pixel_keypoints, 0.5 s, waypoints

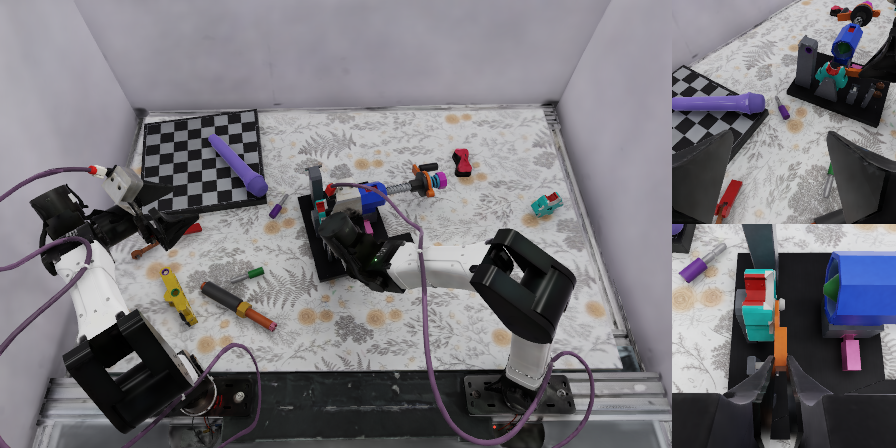R 5 8 1005, -23 -50 84, 96 -23 13, 9. L -288 -40 863, 73 -53 42, 67 64 -37, 80. Camera 963, -2 -51 -86

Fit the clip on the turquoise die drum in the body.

R519557503501512504510508502 L288526519362500513334450518
